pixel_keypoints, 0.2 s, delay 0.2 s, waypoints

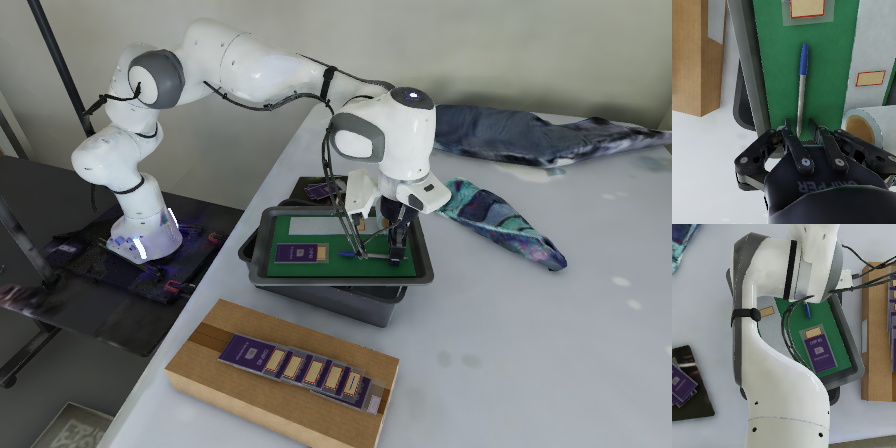R 124 65 830, 0 77 64, 9 -64 77, 35. Camera 714, 0 -77 -64

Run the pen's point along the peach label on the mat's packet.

R563479502557558505557535499
